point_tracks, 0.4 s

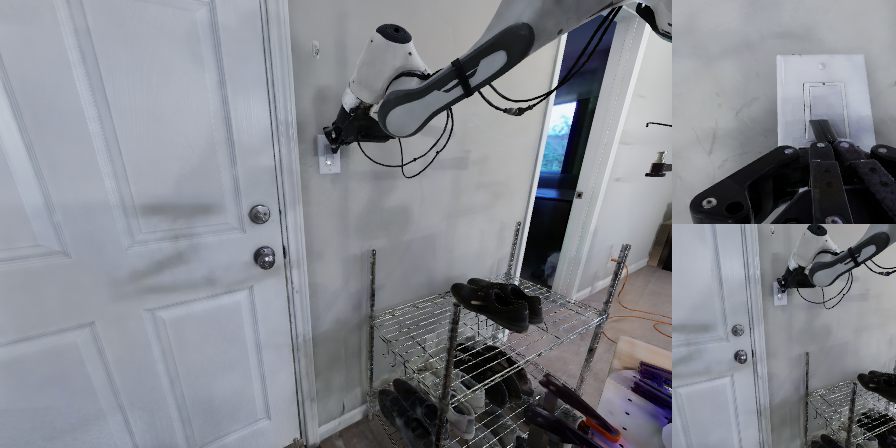R -4 -243 740, -34 36 87, -90 13 -41, 0. Camera 475, -3 -96 -26
0: (349.2, 120.7, 0.636)
1: (337.6, 148.7, 0.744)
2: (331.9, 148.7, 0.736)

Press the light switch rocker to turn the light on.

0: (346.0, 121.4, 0.640)
1: (334.8, 149.2, 0.748)
2: (329.1, 149.2, 0.739)
